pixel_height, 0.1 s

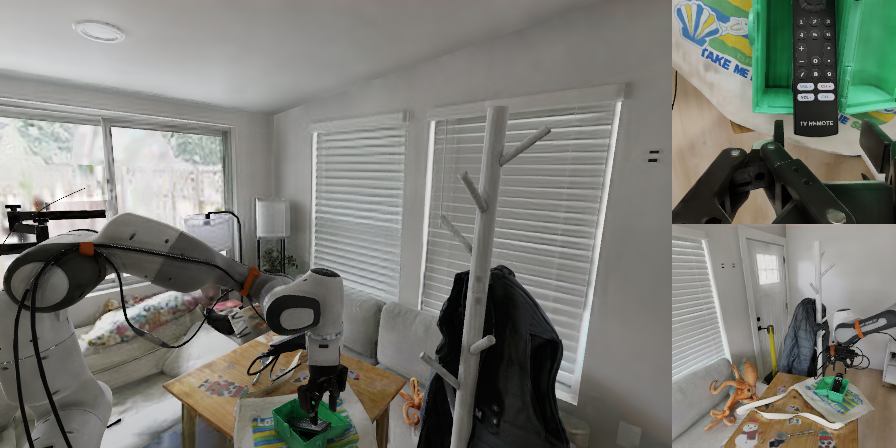R -15 560 706, 0 100 -1, 70 0 72, 59. Camera 668, 0 15 99, 100 -3 0

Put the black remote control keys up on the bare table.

R323414106500500500501
